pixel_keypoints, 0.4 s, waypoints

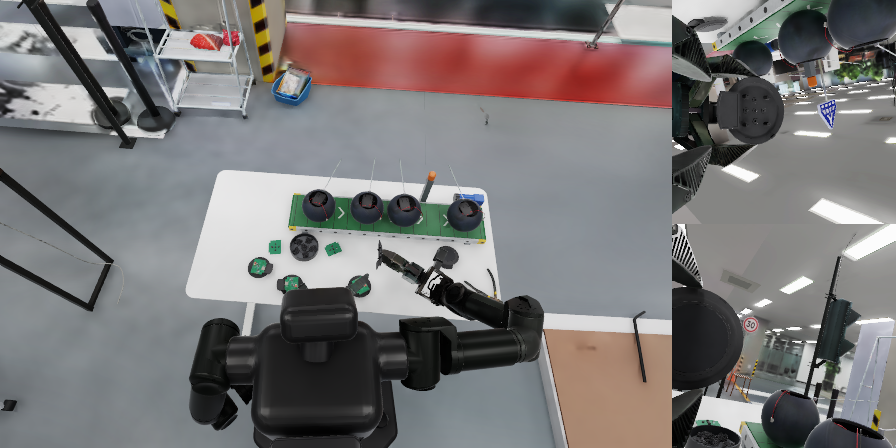R 139 91 1293, -84 -53 11, 0 21 98, 89. L 107 173 1269, 75 -64 18, 2 -24 -97, 61. Camera 1395, 1 -48 -88

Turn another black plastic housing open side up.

R570569498541537501538542494 L505614500533575504531579496
